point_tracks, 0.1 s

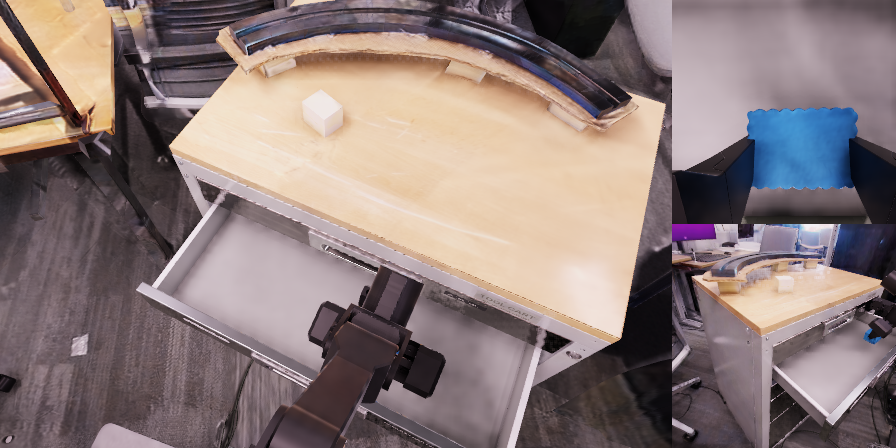R 66 187 719, 17 19 97, 90 38 -23, 49. Camera 591, 0 -50 -87
0: (371.5, 350.8, 0.603)
1: (358.5, 335.3, 0.727)
2: (399.7, 355.1, 0.711)

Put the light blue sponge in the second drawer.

0: (371.1, 355.6, 0.636)
1: (360.4, 340.9, 0.760)
2: (396.3, 358.3, 0.745)
